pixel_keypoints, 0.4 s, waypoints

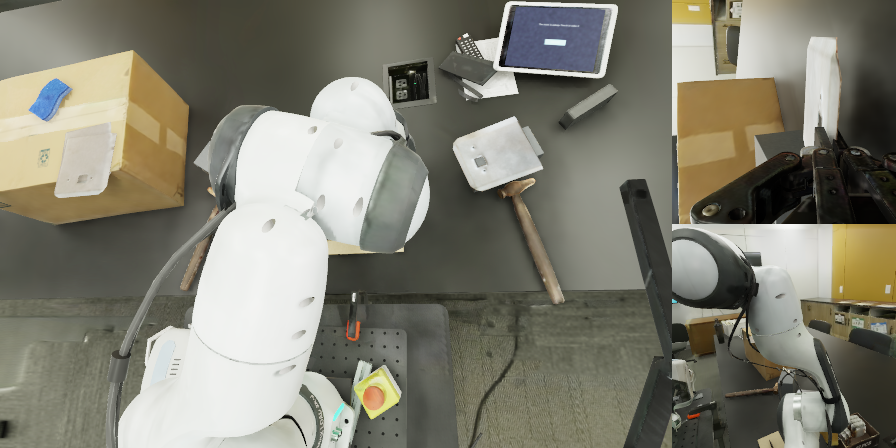R -79 -173 979, -69 -42 59, 42 43 80, 6. Camera 954, -20 -28 -94

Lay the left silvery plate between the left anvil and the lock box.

R499426515470401525474407517
